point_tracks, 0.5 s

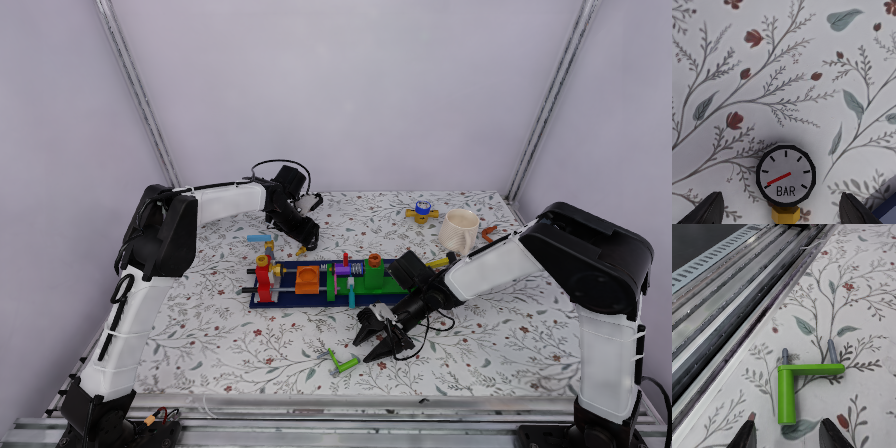R 57 258 658, -77 64 1, -45 -56 69, 36. L -87 32 910, 32 43 85, 78 39 -49, 68. Camera 660, -2 -77 -64
0: (408.8, 312.8, 0.657)
1: (370.8, 361.5, 0.639)
2: (356.8, 338.7, 0.678)
10: (286.5, 216.6, 0.809)
11: (317.1, 241.8, 0.889)
12: (294.2, 229.3, 0.932)

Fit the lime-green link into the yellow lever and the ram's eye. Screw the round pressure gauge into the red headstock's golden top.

0: (399.9, 320.6, 0.662)
1: (361.8, 368.9, 0.645)
2: (348.4, 345.6, 0.684)
10: (291.1, 224.6, 0.835)
11: (319.7, 248.9, 0.916)
12: (297.4, 236.2, 0.958)
